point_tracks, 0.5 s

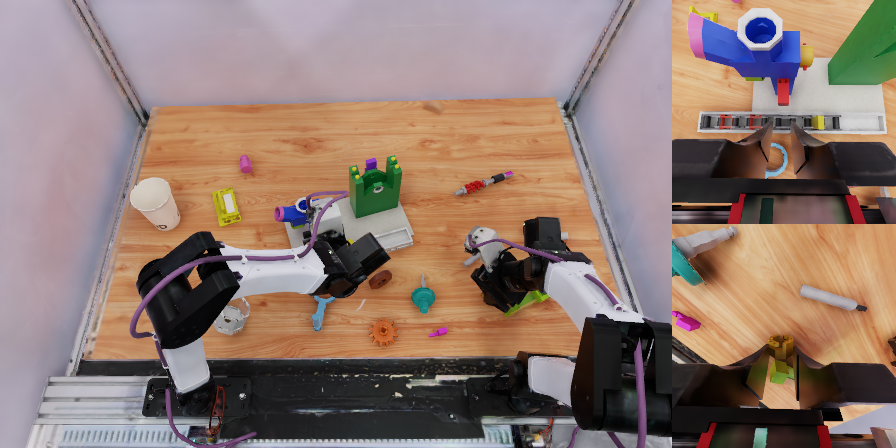R 326 142 987, -34 18 92, 65 -67 37, 34. L -25 57 1004, -23 -41 89, 96 -27 12, 27. Camera 955, -4 -51 -86
0: (534.5, 289.2, 0.876)
1: (485.7, 301.6, 0.977)
2: (499.3, 282.9, 0.997)
10: (337.2, 279.9, 0.898)
11: (334.9, 247.8, 1.007)
12: (313.5, 254.0, 1.001)

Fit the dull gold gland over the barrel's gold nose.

0: (533.7, 281.4, 0.849)
1: (488.2, 289.6, 0.956)
2: (493.3, 282.4, 0.963)
10: (325.5, 276.3, 0.879)
11: (328.0, 252.0, 0.996)
12: (305.4, 254.8, 0.989)
